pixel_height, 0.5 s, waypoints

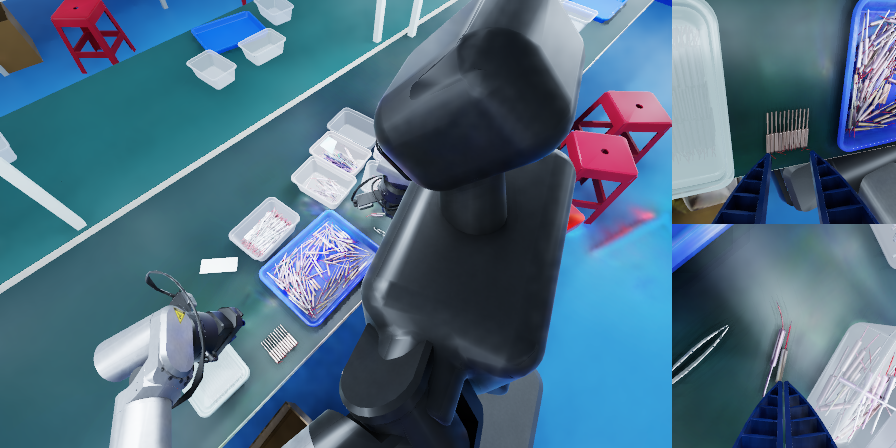R 159 868 561, -5 97 24, -22 -24 95, 1. L -225 766 160, 20 94 26, 59 -33 74, 29. Camera 917, 0 86 50, 100 0 0

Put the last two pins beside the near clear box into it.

R382212024489534512518 L238331151500500500501
